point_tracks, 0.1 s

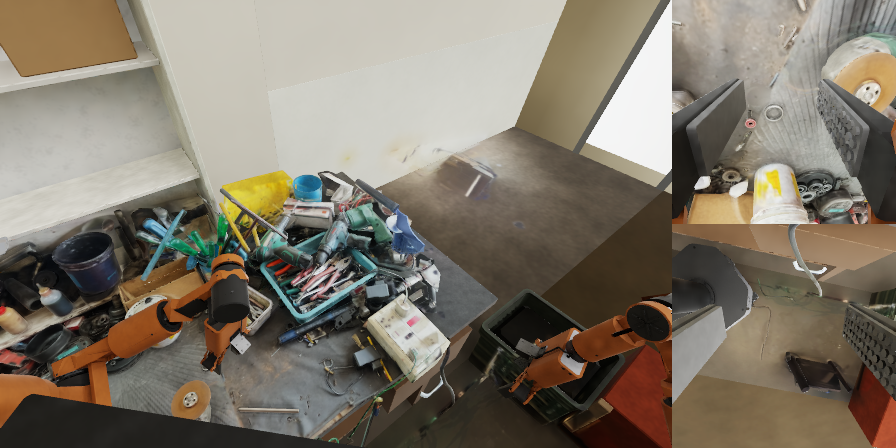R 368 325 674, -15 61 78, 69 -50 52, 73. L -252 311 734, -23 74 64, -49 48 -73, 49. Base. Head 8 44. Camera 874, 0 -72 -69
0: (548.3, 362.9, 0.581)
1: (501.1, 395.2, 0.650)
2: (519.1, 362.1, 0.698)
10: (226.5, 332.1, 0.658)
11: (214.6, 371.6, 0.709)
12: (236.6, 347.9, 0.759)
base: (0.000, 0.000, 0.000)
head: (0.138, 0.768)

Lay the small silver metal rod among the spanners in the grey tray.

10: (226.4, 332.1, 0.658)
11: (214.7, 371.4, 0.709)
12: (236.5, 348.1, 0.759)
base: (0.000, 0.001, 0.004)
head: (0.137, 0.766)
